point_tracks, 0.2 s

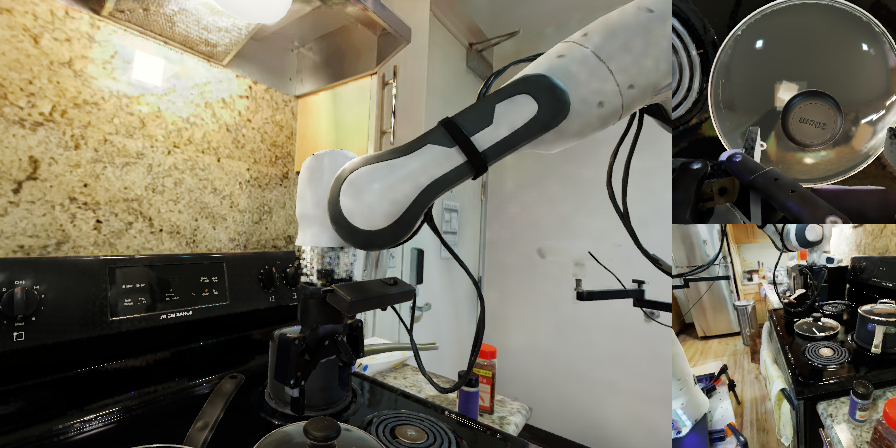R -19 248 476, -2 100 -2, -68 -3 -73, 88. Camera 349, 5 -100 1
0: (324.4, 315.5, 0.479)
1: (348.1, 389.3, 0.516)
2: (292.6, 416.7, 0.437)

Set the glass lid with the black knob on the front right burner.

0: (328.4, 315.6, 0.480)
1: (349.8, 389.2, 0.518)
2: (295.3, 415.9, 0.438)
